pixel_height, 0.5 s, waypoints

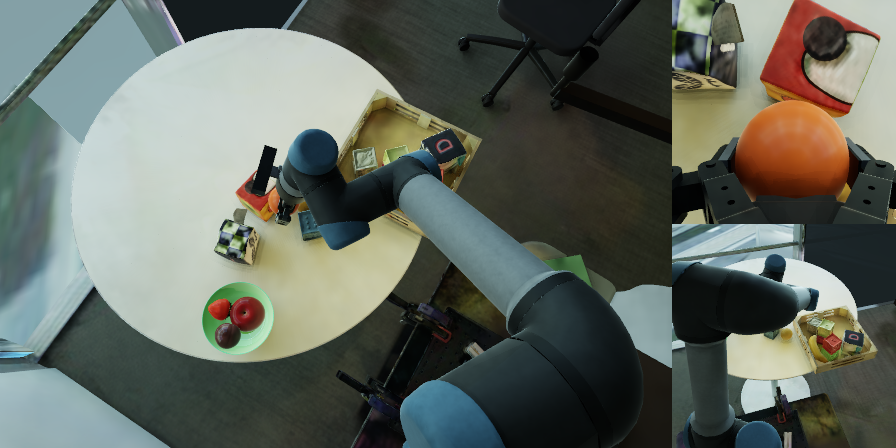R -108 870 307, -27 96 4, 21 1 98, 63. Camera 983, 1 96 28, 100 -1 0

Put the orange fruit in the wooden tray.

R356141132473566465461
